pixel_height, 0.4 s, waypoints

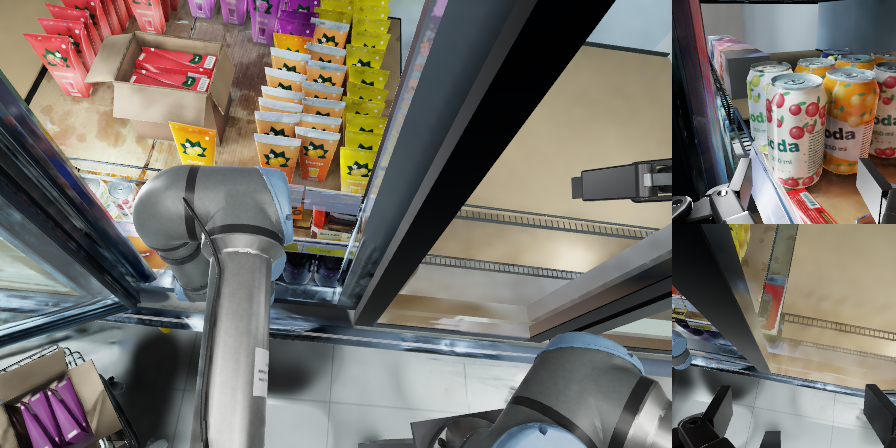R 319 332 232, -4 88 47, 99 -2 11, 87. L -314 920 483, -88 18 44, 45 0 89, 72. Camera 1007, 9 88 46, 99 -11 0

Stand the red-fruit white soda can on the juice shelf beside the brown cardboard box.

L130201071500503500501
